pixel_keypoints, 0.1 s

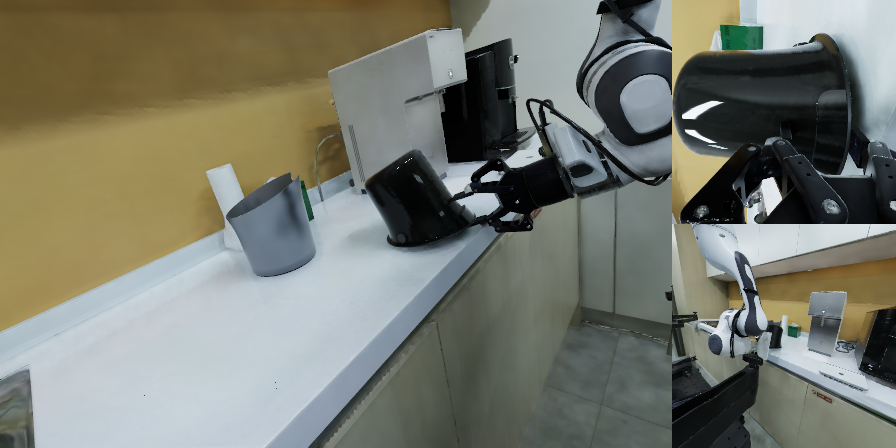R 238 -26 617, -74 31 60, 48 87 15, 50. Camera 656, -25 -92 -31

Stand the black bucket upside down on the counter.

R707426477625444482645497479
